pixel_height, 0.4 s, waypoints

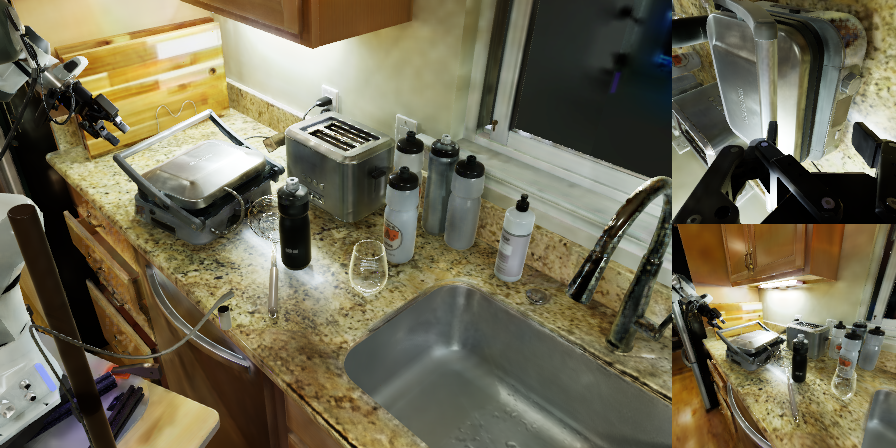R -545 629 1292, 70 70 -13, -61 68 41, 66. Camera 830, 0 57 82, 100 0 0

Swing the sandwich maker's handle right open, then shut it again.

R138131217487508497501
